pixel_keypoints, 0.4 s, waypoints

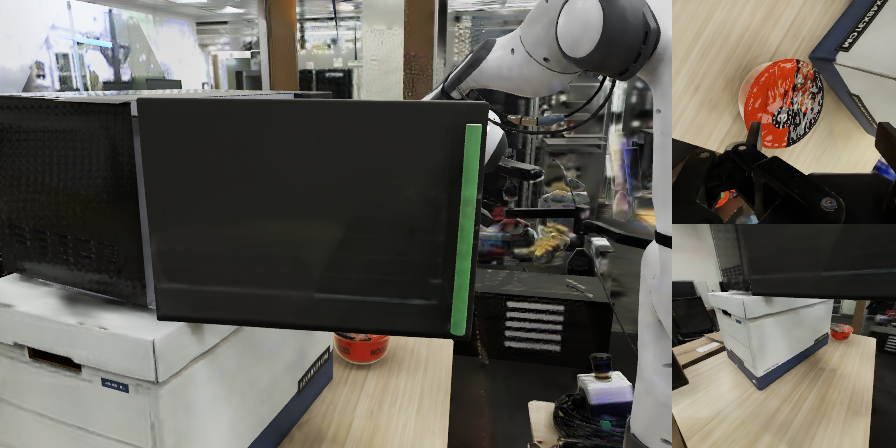R 130 79 1108, -49 87 8, -80 -40 -45, 88. Camera 589, 0 -96 -26

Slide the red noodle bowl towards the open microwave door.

R582531590571613580538588584
